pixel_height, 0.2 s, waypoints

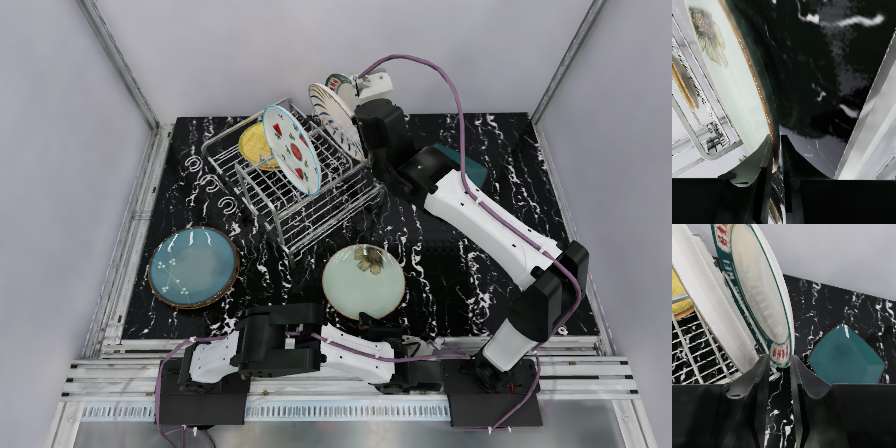R 72 622 580, -7 33 94, 97 -21 14, 13. L 56 936 296, 1 58 81, -3 81 -58, 6. Camera 963, -1 86 50, 100 1 0

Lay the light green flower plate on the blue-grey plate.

R383141333494502491499 L365312056513502499494
